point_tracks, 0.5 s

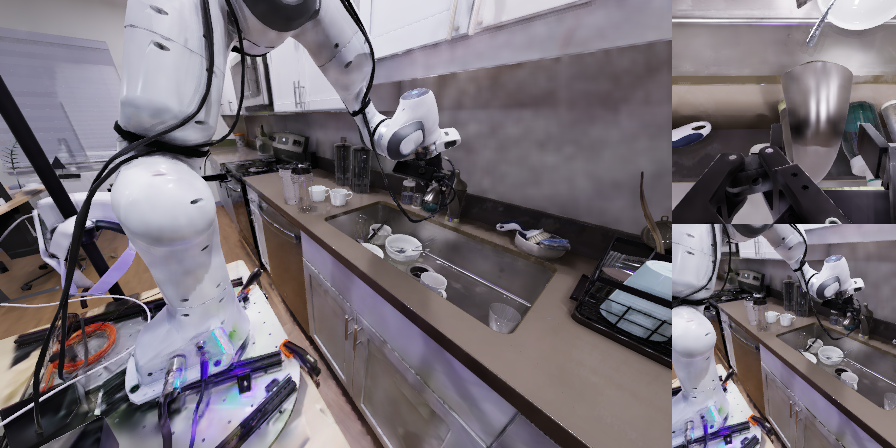R 354 -124 753, 45 59 67, -58 -37 72, 58. Camera 412, -1 -89 -45
0: (429.8, 163.0, 0.673)
1: (445.5, 192.2, 0.725)
2: (425.3, 186.7, 0.781)

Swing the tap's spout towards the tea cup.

0: (431.3, 165.2, 0.678)
1: (447.6, 193.5, 0.729)
2: (427.5, 188.1, 0.786)
